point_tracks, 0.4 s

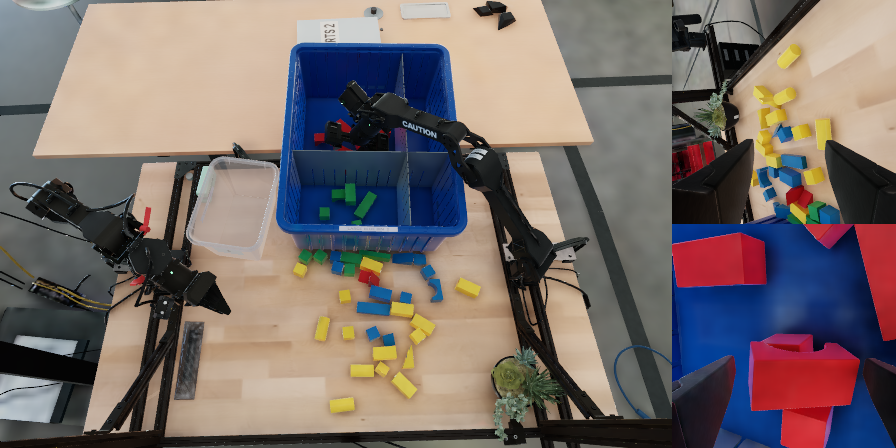R 31 -216 1172, -38 25 89, 92 13 36, 67. L -230 171 810, 72 62 31, -51 17 84, 39. Camera 1026, -1 -44 -90
0: (365.0, 131.2, 1.065)
1: (332.9, 147.1, 1.156)
2: (360.1, 152.8, 1.187)
10: (171.8, 274.2, 0.773)
11: (218.3, 308.5, 0.835)
12: (226.2, 308.8, 0.785)

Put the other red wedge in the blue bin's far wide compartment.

0: (367.4, 129.4, 1.054)
1: (334.6, 145.6, 1.145)
2: (362.1, 151.4, 1.177)
10: (173.7, 275.2, 0.776)
11: (219.5, 309.1, 0.840)
12: (227.9, 309.7, 0.790)
